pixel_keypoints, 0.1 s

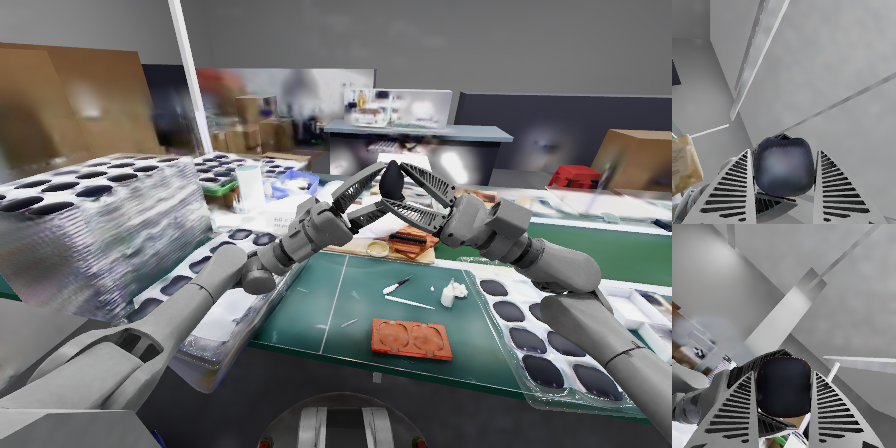R 114 -73 509, -87 -48 8, 48 -83 27, 73. L 100 -76 521, 81 -53 -24, -54 -52 -66, 83. Base. Camera 613, 0 -87 -50

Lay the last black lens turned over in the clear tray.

R623488496556468500574417495 L501492501539414498562467505 B500500500
